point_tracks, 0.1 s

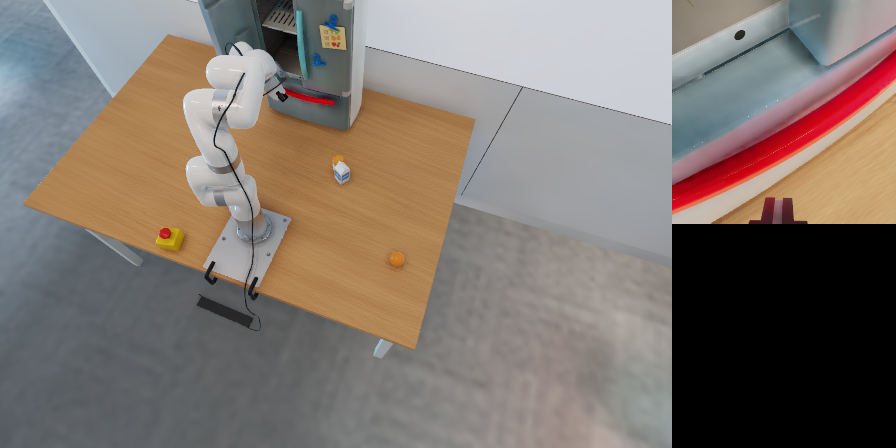R -205 -494 1462, 37 19 91, 55 74 -38, 0. Camera 1257, -1 -45 -89
0: (267.0, 80.7, 1.353)
1: (282.2, 95.8, 1.466)
2: (284.8, 98.9, 1.458)

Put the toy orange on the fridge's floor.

0: (268.0, 87.9, 1.322)
1: (281.8, 98.9, 1.442)
2: (289.6, 108.6, 1.419)
